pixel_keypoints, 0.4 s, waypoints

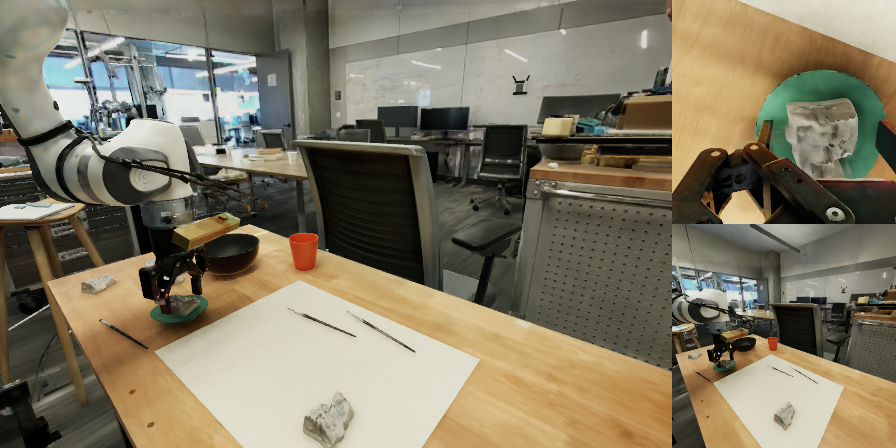R -308 157 668, 1 95 30, -36 28 -89, 72. Camera 387, -2 -95 -31

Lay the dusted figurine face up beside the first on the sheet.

R339535504363604496333633517
